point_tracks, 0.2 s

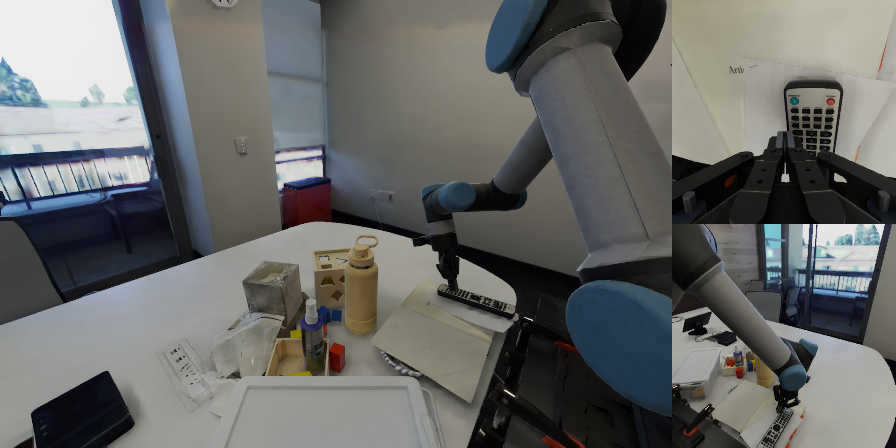R 348 182 801, 18 98 -7, 67 -7 74, 1. Camera 563, -2 -93 -36
0: (444.9, 245.3, 0.810)
1: (451.9, 286.1, 0.794)
2: (454.4, 284.4, 0.809)

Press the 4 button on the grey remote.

0: (449.7, 244.9, 0.802)
1: (456.8, 286.1, 0.787)
2: (459.2, 284.4, 0.802)
